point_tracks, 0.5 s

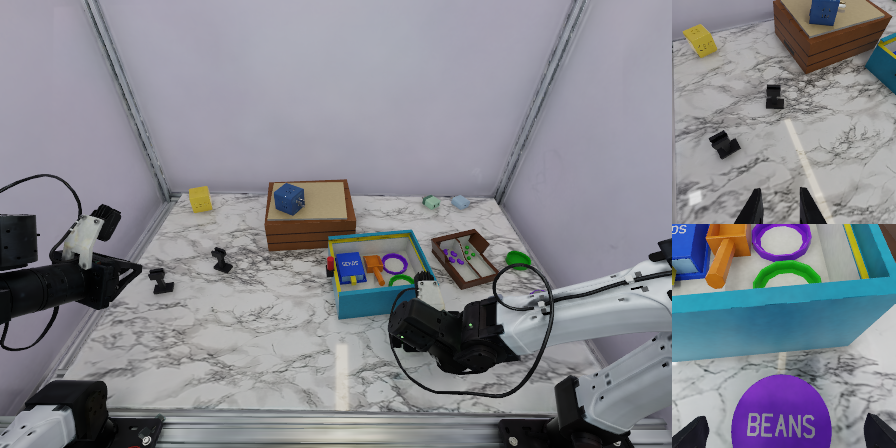R 170 206 678, -6 5 100, 100 0 6, 89. L -356 76 555, 26 -7 96, 94 23 -24, 23. Camera 658, 1 -76 -64
0: (438.1, 339.3, 0.558)
1: (391.0, 322.2, 0.674)
2: (441.9, 321.3, 0.681)
10: (52.1, 285.8, 0.440)
11: (139.4, 271.6, 0.550)
12: (119.6, 265.0, 0.560)

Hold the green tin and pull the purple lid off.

0: (435.5, 338.2, 0.569)
1: (389.4, 324.7, 0.684)
2: (439.6, 322.2, 0.692)
10: (52.1, 285.9, 0.440)
11: (139.5, 271.6, 0.550)
12: (119.5, 264.9, 0.560)
